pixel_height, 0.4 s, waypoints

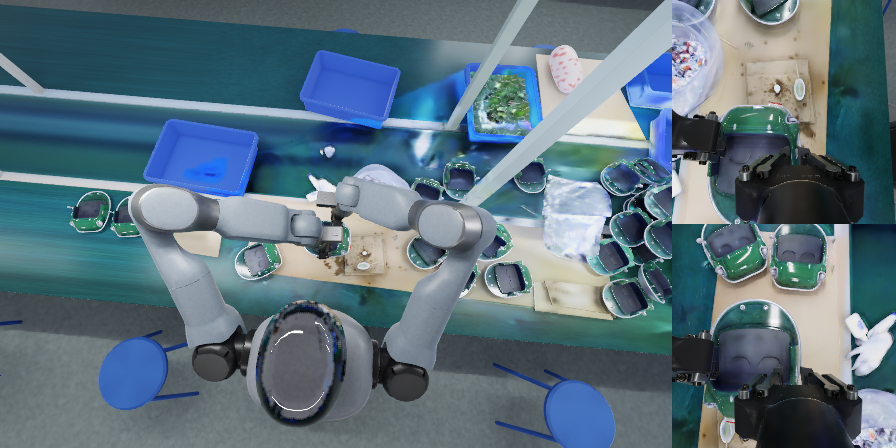R 0 1102 363, -19 98 3, 7 -1 100, 23. L -4 1100 251, 24 97 -1, -4 0 -100, 12. Camera 1262, 1 95 31, 100 -1 0

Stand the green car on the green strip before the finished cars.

R332223157500500501477 L331253161500501500488
